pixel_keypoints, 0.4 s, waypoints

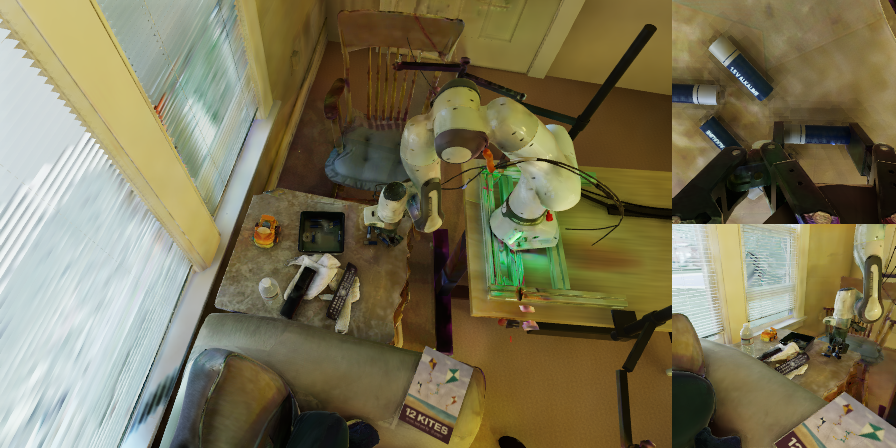R 184 60 1631, 0 47 88, 72 61 -33, 50. Camera 1494, 0 -46 -89

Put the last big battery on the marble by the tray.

R551502502545520499552529506
